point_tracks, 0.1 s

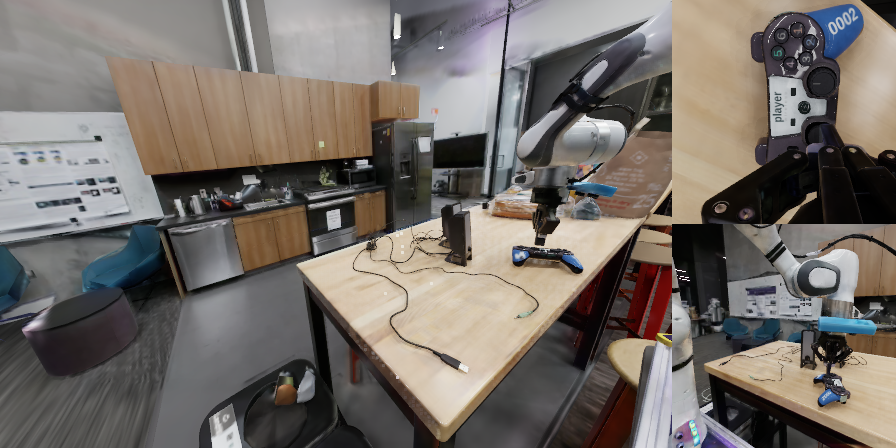R 610 53 631, 3 97 22, -47 21 -86, 0. Camera 364, -9 -95 -30
0: (547.5, 201.6, 0.605)
1: (538.8, 240.8, 0.640)
2: (541.2, 242.7, 0.622)

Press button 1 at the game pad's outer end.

0: (567.2, 198.9, 0.594)
1: (557.8, 238.9, 0.628)
2: (561.0, 240.8, 0.611)
